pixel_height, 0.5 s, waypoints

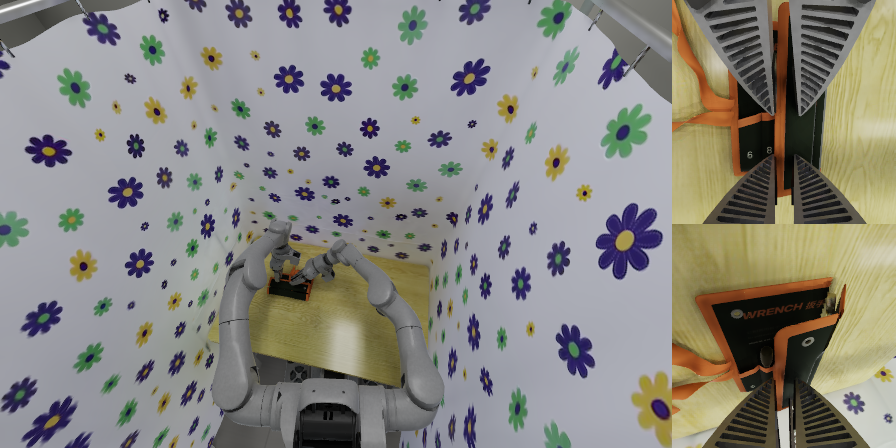R -221 1230 614, -73 67 -9, -15 -29 -95, 19. L -293 1230 628, -18 97 -19, -15 -22 -96, 17. Camera 1293, -1 79 62, 100 1 0

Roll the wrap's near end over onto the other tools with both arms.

R294278097499500499527 L276275099500500500529
